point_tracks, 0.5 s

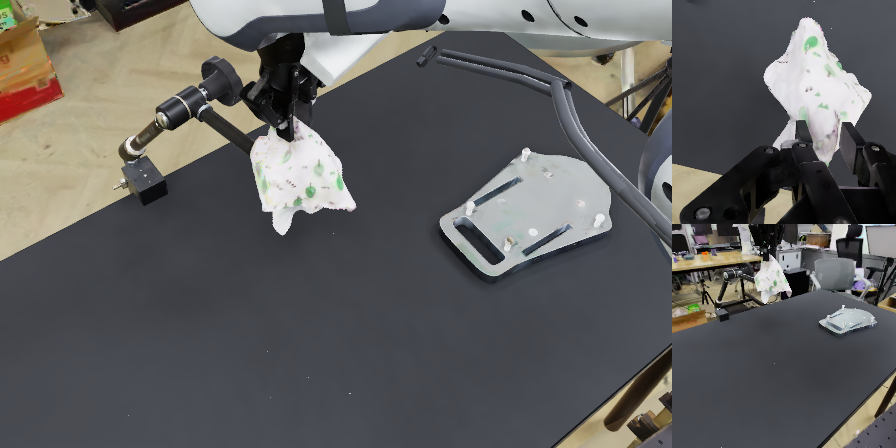R -47 -116 816, 0 60 80, -61 63 -47, 25. Camera 883, 0 -60 -80
0: (288.9, 37.2, 0.721)
1: (307.2, 111.5, 0.827)
2: (281.9, 133.7, 0.806)

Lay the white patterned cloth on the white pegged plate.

0: (284.8, 38.0, 0.727)
1: (296.6, 117.2, 0.828)
2: (285.4, 127.1, 0.819)
